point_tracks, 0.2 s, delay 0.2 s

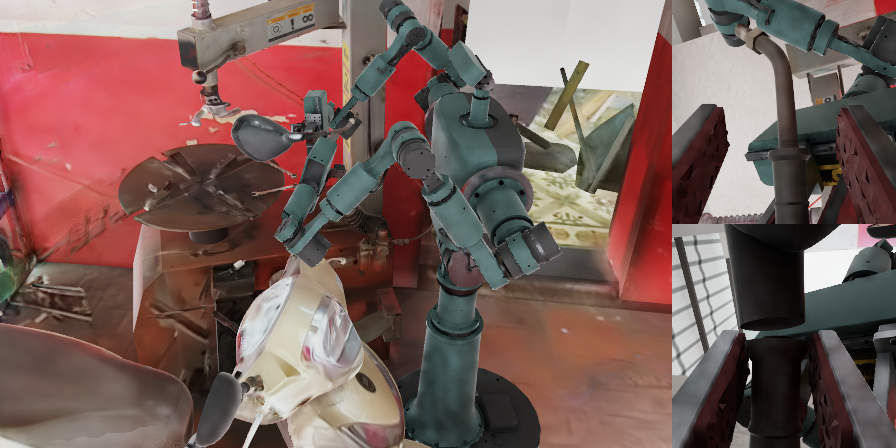R -58 -195 1694, -13 35 -93, 5 94 34, 19. L -11 -174 1682, 31 -66 68, -24 64 73, 36. Camera 1334, 0 -83 -56
0: (317.7, 124.3, 1.806)
1: (309.2, 127.7, 1.688)
2: (310.3, 145.0, 1.701)
10: (313.1, 179.4, 1.600)
11: (328.3, 154.4, 1.702)
12: (334.2, 136.4, 1.661)

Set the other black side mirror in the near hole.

0: (317.7, 124.2, 1.806)
1: (309.5, 132.1, 1.691)
2: (310.0, 140.8, 1.698)
10: (316.0, 178.7, 1.611)
11: (332.0, 153.3, 1.711)
12: (337.3, 135.5, 1.670)
